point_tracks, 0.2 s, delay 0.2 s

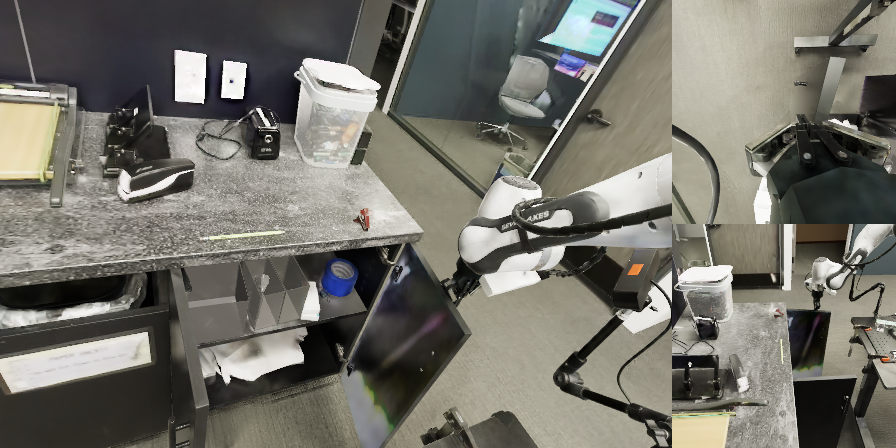R 284 187 901, -16 77 61, -90 14 -42, 1. Camera 551, 25 -77 -59
0: (473.2, 266.8, 0.827)
1: (457.1, 300.7, 0.905)
2: (450.5, 302.7, 0.896)

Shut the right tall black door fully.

0: (449.2, 268.4, 0.801)
1: (433.4, 298.7, 0.888)
2: (426.0, 300.8, 0.879)
